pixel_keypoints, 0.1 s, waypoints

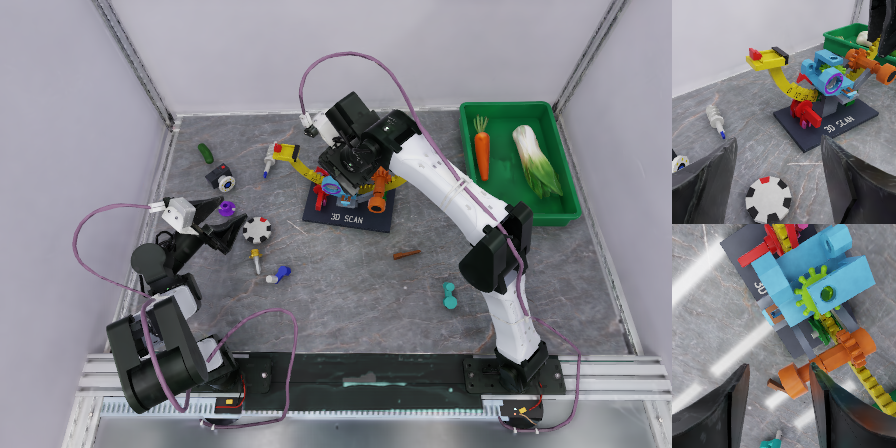R 34 -94 899, -30 9 95, 63 -73 27, 45. L -220 -32 877, 63 -75 21, 77 54 -34, 65. Camera 948, -4 -48 -88

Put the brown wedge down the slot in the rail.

R528453473511488485524452477 L354543499410494498380460500
